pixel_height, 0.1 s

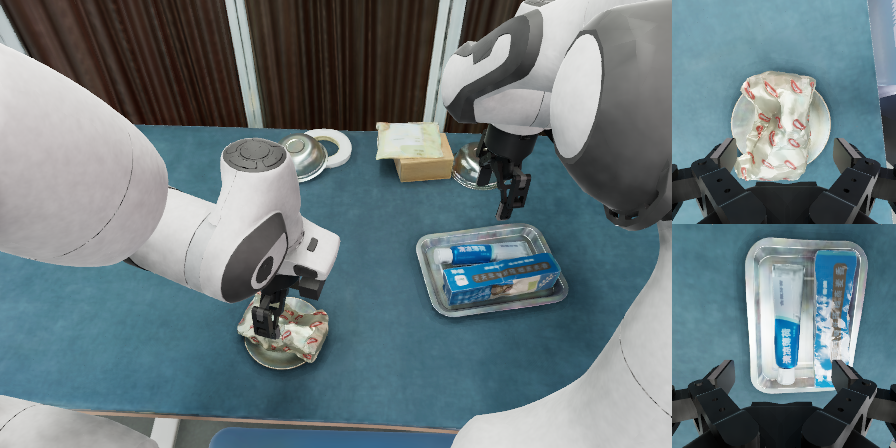R 257 671 606, -4 99 -13, 16 -12 -98, 85. L -93 718 421, 0 100 0, -29 0 -96, 85. Camera 819, -1 77 64, 100 2 0

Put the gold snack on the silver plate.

R492198148500500500499 L284309101500500500499
